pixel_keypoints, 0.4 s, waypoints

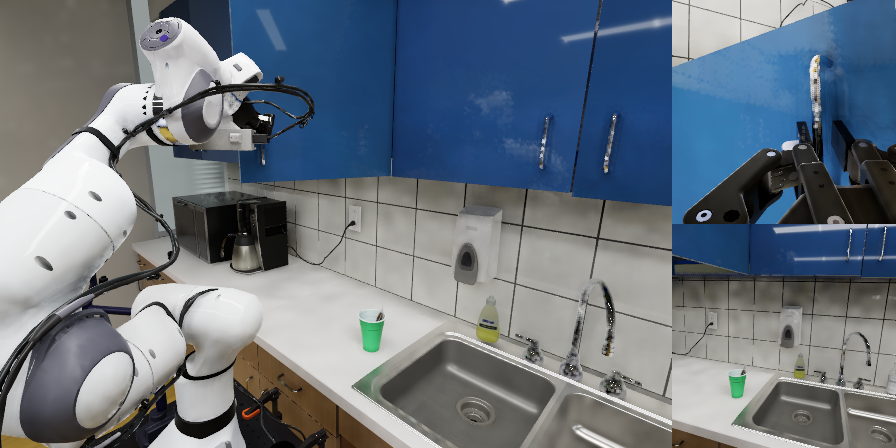R -178 -206 839, 23 21 95, -97 -5 24, 22. Camera 675, 0 -97 -23

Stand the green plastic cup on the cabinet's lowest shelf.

R372312435410362441396362440
